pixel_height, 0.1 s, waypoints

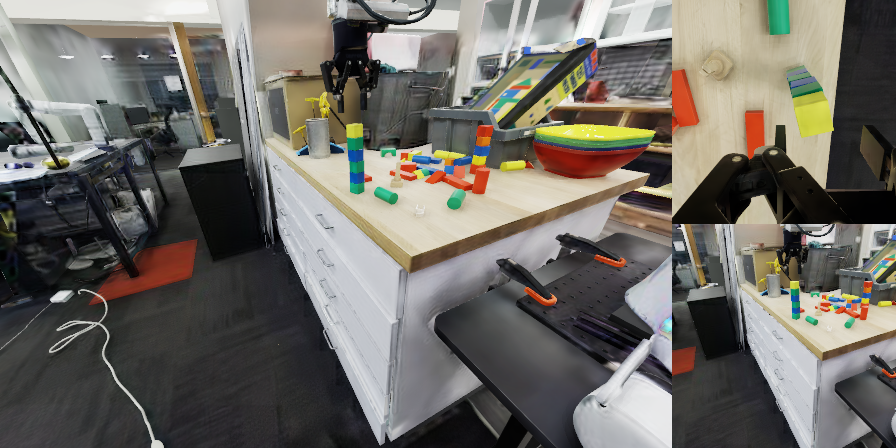R 38 34 647, 1 100 0, -91 1 -42, 58. Camera 249, -3 47 88, 100 6 0

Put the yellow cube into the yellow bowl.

R353123181499475500499
